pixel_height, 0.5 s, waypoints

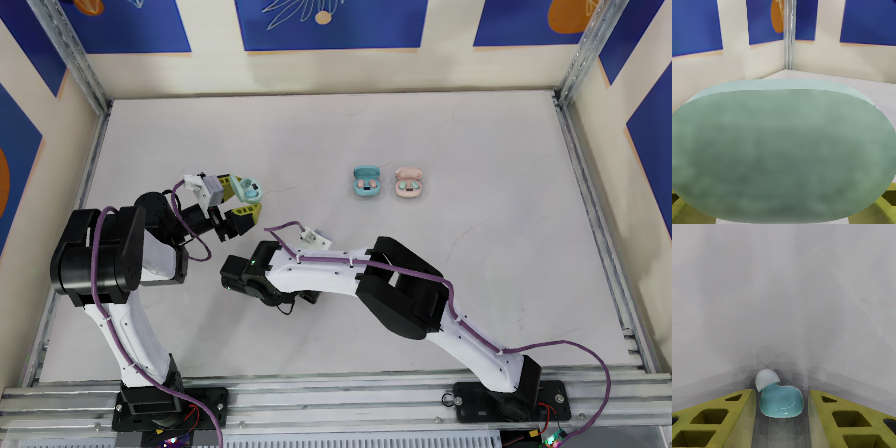R -55 945 447, 36 75 56, 85 -1 -52, 27. L -181 821 547, 87 1 50, 50 -2 -87, 58. Camera 959, -1 86 51, 100 2 0

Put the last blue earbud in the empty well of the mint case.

R317269013500500500490 L250196137500500500489
